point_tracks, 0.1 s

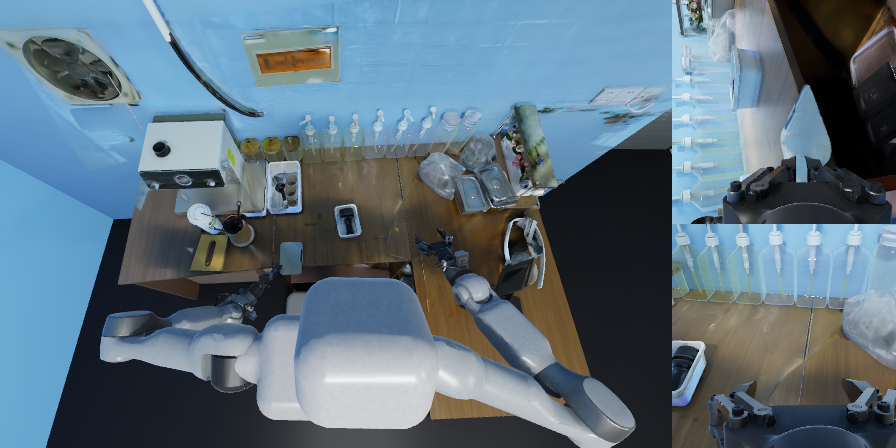R 341 32 1124, -20 -54 82, 97 -23 9, 89. L -237 184 1267, 57 -56 60, -22 60 77, 11. Camera 1276, 0 -35 -94
0: (442.0, 252.0, 1.026)
1: (412.6, 235.8, 1.120)
2: (440.0, 229.2, 1.129)
10: (259.6, 286.7, 1.194)
11: (279.8, 269.2, 1.278)
12: (280.4, 265.6, 1.255)

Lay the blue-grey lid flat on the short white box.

10: (256.0, 298.0, 1.208)
11: (276.8, 278.1, 1.281)
12: (276.4, 274.7, 1.247)
